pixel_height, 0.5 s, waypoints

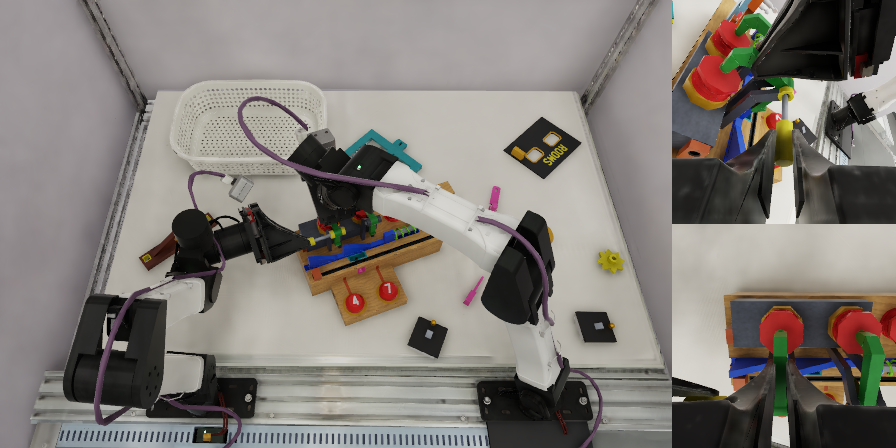R -18 789 483, -19 84 50, 93 0 35, 10. L -70 793 431, 93 0 36, 25 -71 -66, 13. Camera 958, -1 86 50, 100 1 0

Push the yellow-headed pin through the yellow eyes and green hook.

R330213169500500500490 L310236167500501500487
